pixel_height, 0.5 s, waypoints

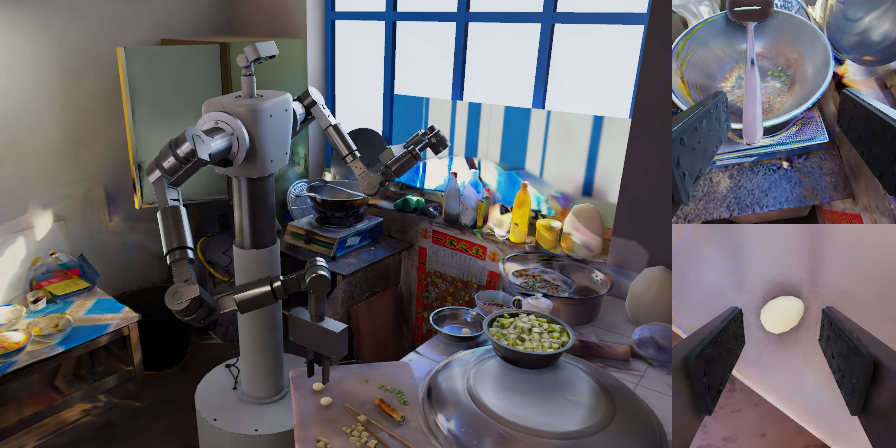R -48 929 1353, 0 100 0, 80 0 -60, 42. L 190 625 2390, -52 62 59, 75 0 66, 62. Camera 986, 0 34 94, 100 0 0

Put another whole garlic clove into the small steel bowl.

R318384031500501500499 L381169358500499500499
